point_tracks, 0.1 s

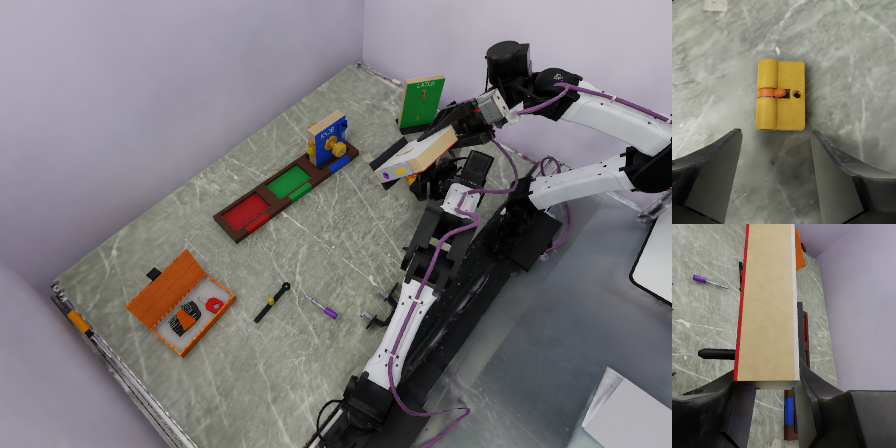R 181 -153 826, -81 58 -12, -54 -81 -23, 30. L 236 -109 1149, -42 -38 83, 91 -25 34, 61. Camera 939, 0 -54 -84
0: (476.6, 111.7, 0.840)
1: (435.6, 156.2, 0.832)
2: (422.9, 134.3, 0.820)
10: (451.5, 198.4, 1.050)
11: (435.5, 180.4, 1.163)
12: (410.4, 187.0, 1.135)

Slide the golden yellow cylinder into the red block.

0: (476.6, 111.7, 0.841)
1: (431.8, 149.7, 0.828)
2: (426.7, 140.9, 0.824)
10: (448.1, 195.4, 1.059)
11: (433.0, 177.2, 1.172)
12: (408.0, 184.1, 1.146)
